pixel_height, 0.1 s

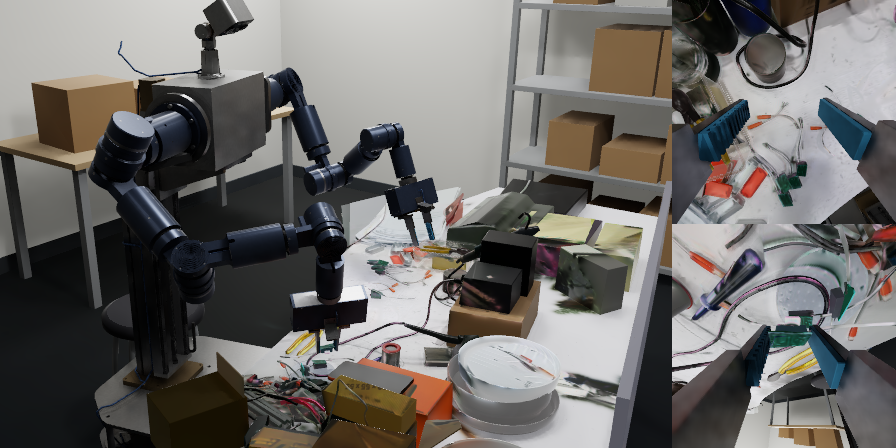R -20 822 1456, -3 94 34, -98 4 -21, 34. L 245 747 1928, 27 92 -28, -72 0 -69, 63. Camera 884, 0 34 94, 100 0 0

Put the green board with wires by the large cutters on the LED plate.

R325349062500497500466 L423239137500500500501
